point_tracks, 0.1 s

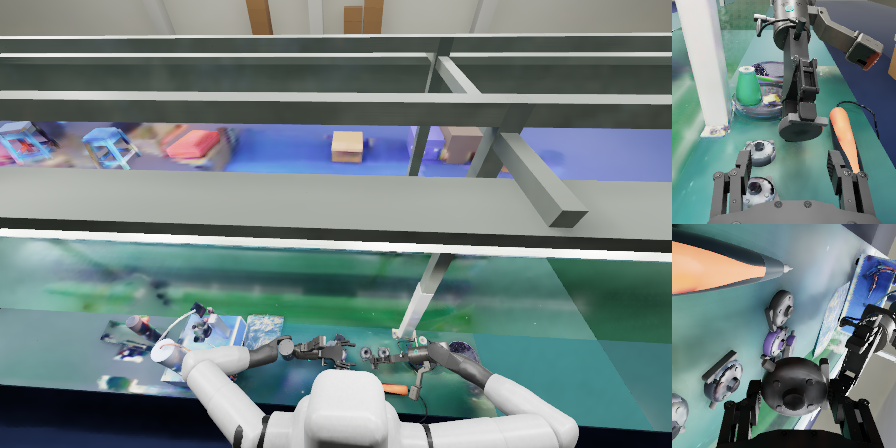R 159 544 1006, -87 31 38, -48 -43 -76, 54. L 67 516 1002, 100 7 1, -4 74 -67, 62. Camera 1203, -1 -69 -72
0: (405.4, 357.6, 0.961)
1: (379.2, 361.1, 1.034)
2: (372.5, 360.8, 0.978)
10: (322.7, 352.5, 1.000)
11: (352.9, 366.1, 0.974)
12: (352.9, 343.5, 1.030)

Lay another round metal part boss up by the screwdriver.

0: (403.6, 356.8, 0.952)
1: (377.8, 361.3, 1.019)
2: (373.8, 361.4, 0.996)
10: (319.5, 350.6, 0.998)
11: (349.4, 364.7, 0.980)
12: (349.5, 342.1, 1.035)
